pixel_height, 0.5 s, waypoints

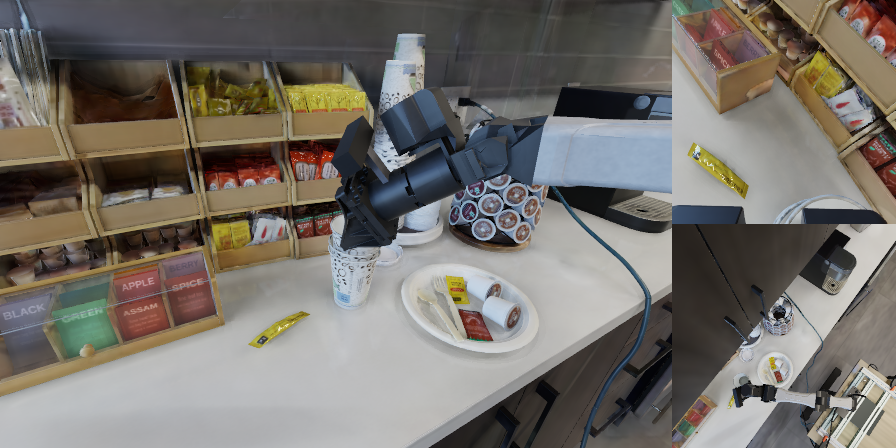R 25 259 428, -74 58 34, 23 -26 94, 6. Camera 405, 1 47 88, 100 -2 0

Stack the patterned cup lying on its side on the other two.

R348243144501501501499
